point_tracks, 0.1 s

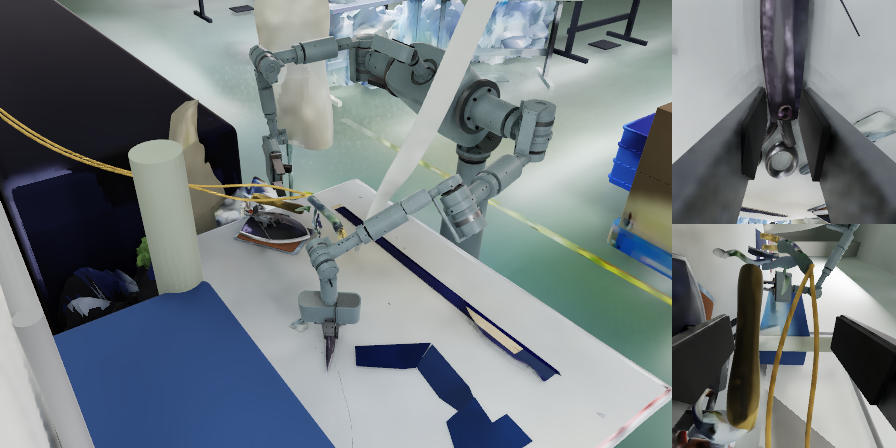R -187 -138 2009, 26 57 -78, 1 -81 -58, 79. L -13 298 1630, 2 62 79, -100 -4 5, 24. Camera 1185, 0 -83 -56
0: (274.7, 166.0, 2.103)
1: (281.6, 195.5, 2.038)
2: (280.4, 170.7, 1.980)
10: (330.1, 310.2, 1.536)
11: (323.3, 331.7, 1.631)
12: (339.3, 332.4, 1.629)

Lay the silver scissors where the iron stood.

0: (274.7, 166.0, 2.103)
1: (281.7, 195.6, 2.038)
2: (280.5, 170.7, 1.980)
10: (330.4, 306.7, 1.530)
11: (327.9, 328.7, 1.625)
12: (335.1, 329.1, 1.624)
